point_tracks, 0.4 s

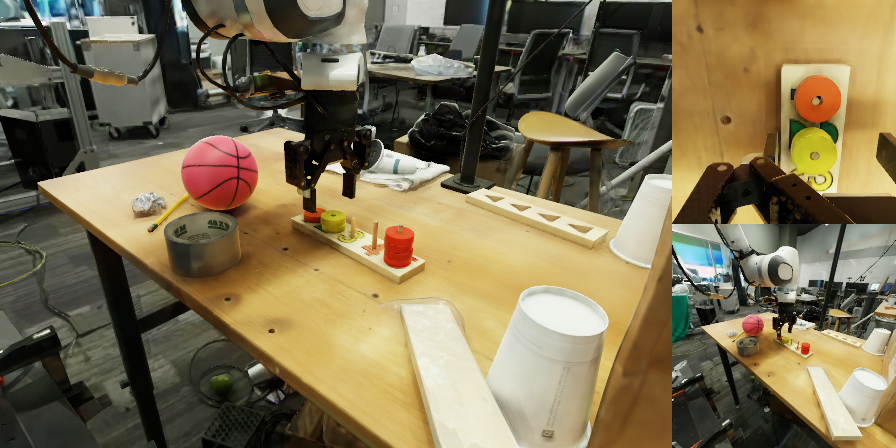R -9 -32 646, -2 90 44, 72 -29 63, 70. Camera 305, 2 -90 -44
0: (331.0, 119.4, 0.593)
1: (306.3, 210.3, 0.618)
2: (351.5, 194.0, 0.674)

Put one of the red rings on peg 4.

0: (363.9, 123.1, 0.539)
1: (334.4, 222.4, 0.562)
2: (380.9, 204.6, 0.619)
